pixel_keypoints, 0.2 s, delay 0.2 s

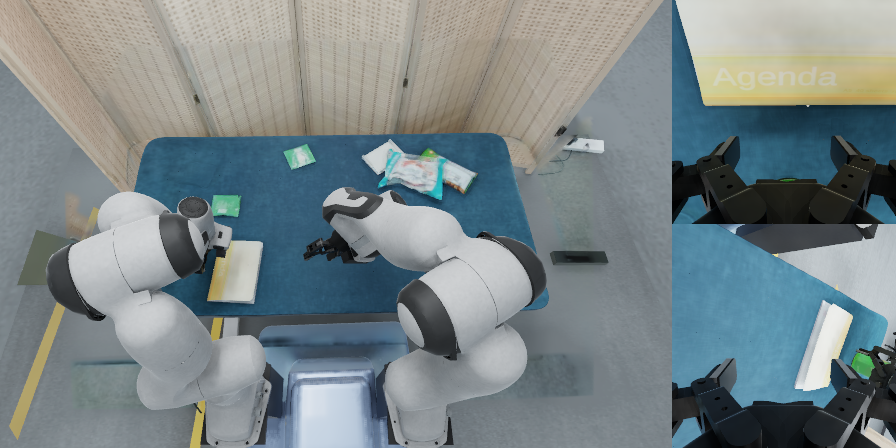R -53 97 1159, -63 46 62, -72 -7 -69, 83. L -419 106 1257, -21 45 87, -6 88 -47, 80. Camera 1211, 0 -46 -89

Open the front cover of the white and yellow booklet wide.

R495533526479557517456548526 L367528509367575507374528510
